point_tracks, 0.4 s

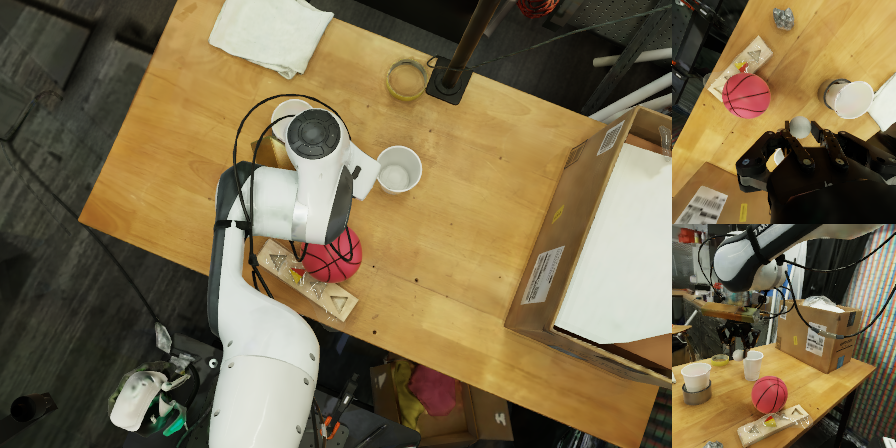R -13 -84 1211, 4 10 99, -28 -95 11, 39. Camera 1361, 0 -13 -99
0: (325.3, 164.1, 1.092)
1: (333.5, 192.6, 1.208)
2: (324.3, 161.2, 1.214)

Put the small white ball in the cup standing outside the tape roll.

0: (365.3, 151.4, 1.087)
1: (366.4, 183.2, 1.203)
2: (358.0, 151.6, 1.210)
